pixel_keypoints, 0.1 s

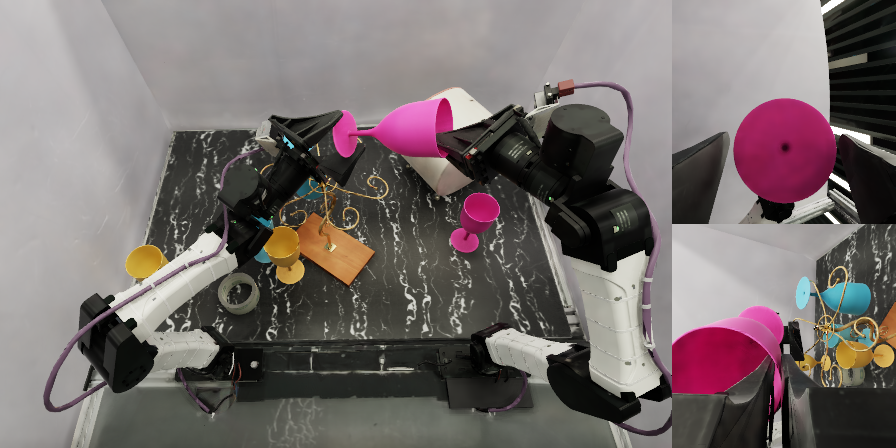R 163 -129 597, -51 -59 62, 45 43 78, 6. L 15 -150 647, 65 -76 3, -43 -40 -81, 88. Camera 959, -3 -51 -86

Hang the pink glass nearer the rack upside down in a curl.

R666435499605367503607379495 L461445494494333496520388490
